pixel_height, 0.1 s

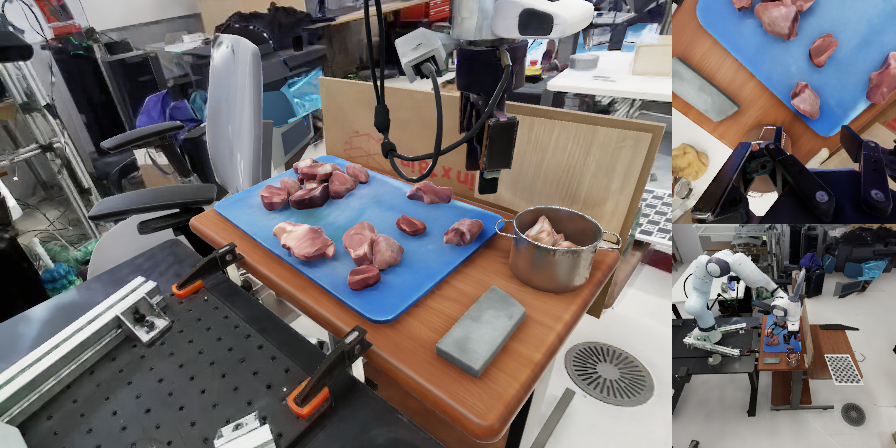R 160 250 472, -1 100 0, 5 0 100, 66. Camera 358, -6 54 84, 99 11 0

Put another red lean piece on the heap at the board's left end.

R481179105500500500501
